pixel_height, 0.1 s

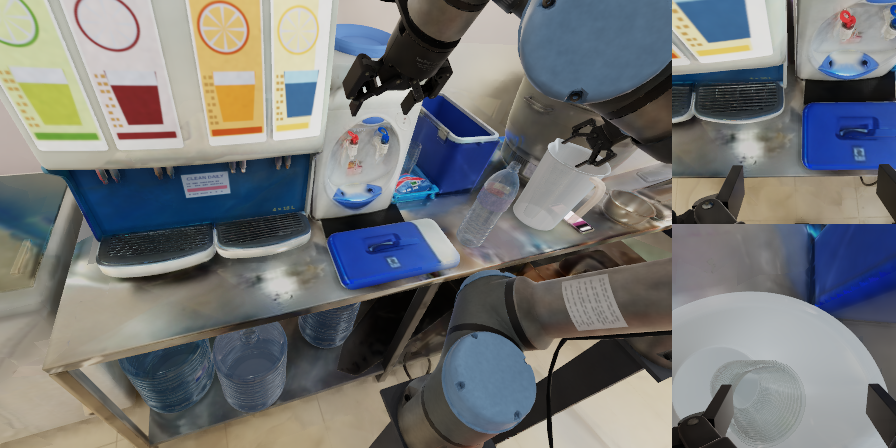R 844 492 937, -45 86 24, -32 -40 86, 87. L 98 228 509, -16 88 45, 95 1 32, 87. Camera 765, 9 69 72, 99 -12 0

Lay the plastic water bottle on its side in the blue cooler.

R568151288524472493501 L378111537500500500501
